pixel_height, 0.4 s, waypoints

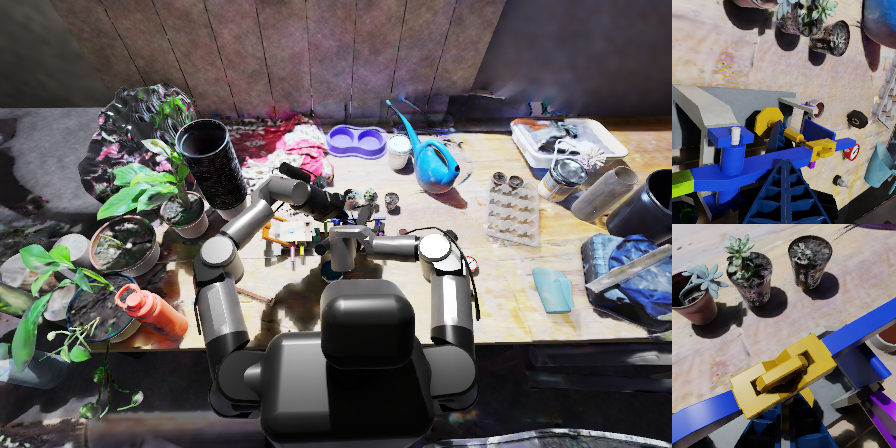R 108 1082 617, 31 70 64, 90 1 -44, 5. L 41 997 619, 61 77 19, 73 -64 22, 0. Camera 1154, 1 86 51, 100 -1 0

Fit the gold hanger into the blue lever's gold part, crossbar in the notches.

R365229068499499500495 L346216156500500500500
